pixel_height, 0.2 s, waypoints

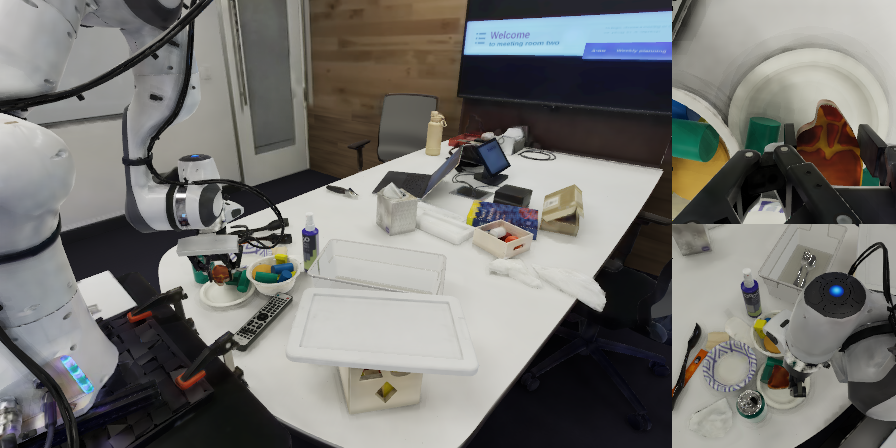R -316 564 824, -1 100 10, -99 0 -12, 49. Camera 635, 0 44 90, 100 1 0

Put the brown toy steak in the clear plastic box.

R219252153499508500459
